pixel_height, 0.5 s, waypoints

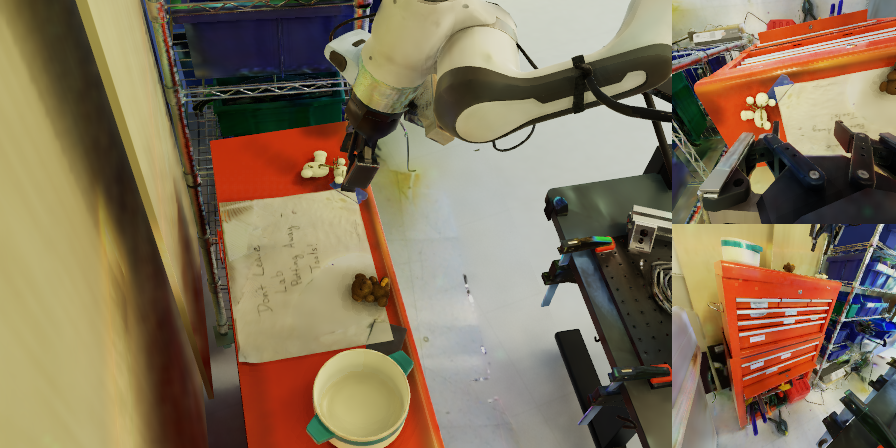R 19 869 727, -26 97 3, -1 2 -100, 70. Camera 1296, 0 81 58, 100 0 0

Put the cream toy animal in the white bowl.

R331135407498509497499
